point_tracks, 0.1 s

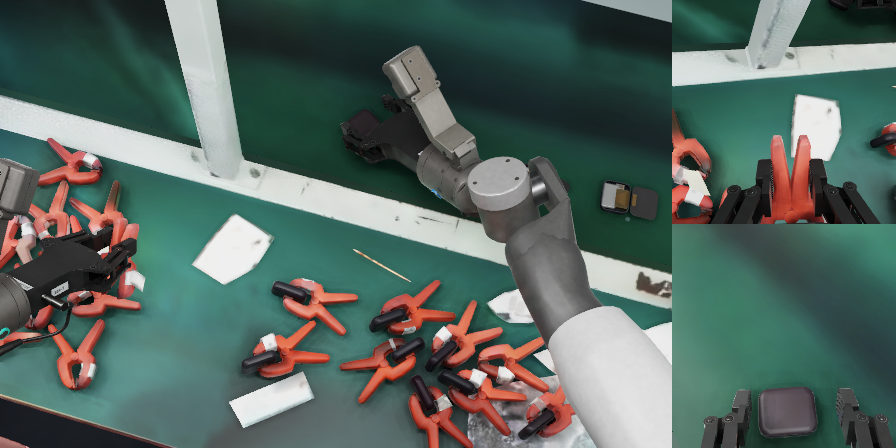R 41 -130 1140, -50 -43 75, 80 -55 22, 56. L -230 19 979, 53 -36 77, 84 34 -43, 23. Camera 1049, 0 -37 -93
0: (425.9, 153.5, 1.050)
1: (344.8, 133.7, 1.132)
2: (394.1, 100.8, 1.149)
10: (26.6, 289.3, 0.887)
11: (132.3, 249.6, 0.970)
12: (101.8, 235.4, 0.989)

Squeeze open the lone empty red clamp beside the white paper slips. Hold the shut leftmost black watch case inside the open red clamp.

0: (425.9, 153.7, 1.050)
1: (344.7, 133.8, 1.132)
2: (394.1, 100.9, 1.149)
10: (26.4, 288.8, 0.887)
11: (125.5, 245.2, 0.973)
12: (108.3, 237.2, 0.983)
